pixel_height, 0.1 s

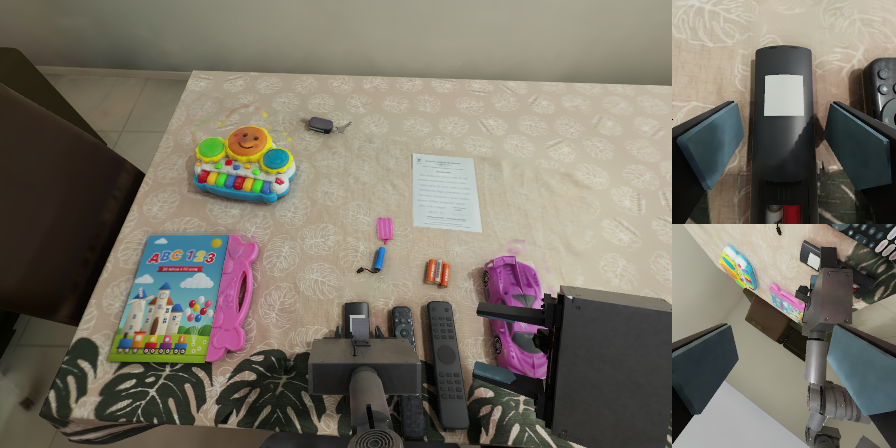R 179 386 52, -86 41 30, -1 58 -82, 69. L 38 587 88, 1 87 50, 100 -1 0, 63. Camera 608, 0 88 48, 100 0 0

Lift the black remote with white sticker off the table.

R488342222500500500501 L358336021500500500458
